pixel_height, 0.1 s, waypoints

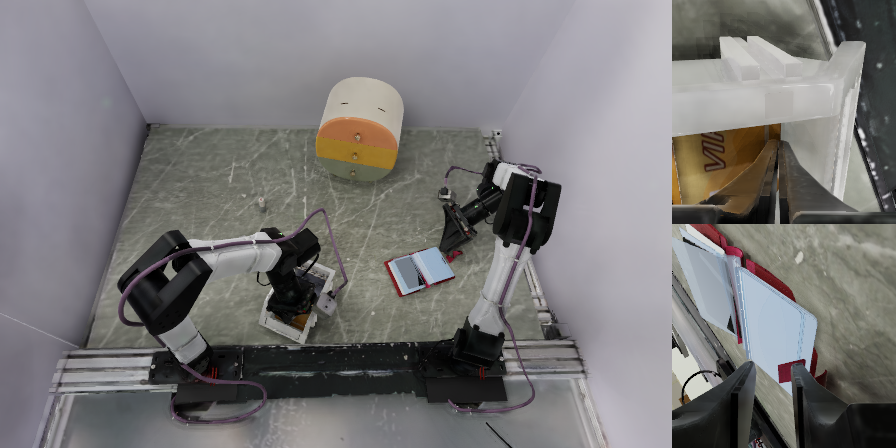R 330 903 477, -74 61 -29, 57 79 22, 24. L -72 914 275, 29 85 -43, -36 -32 -88, 0. Camera 938, 4 86 51, 100 -4 0

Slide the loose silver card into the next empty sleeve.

R444246035500500499499 L291317025502500499500
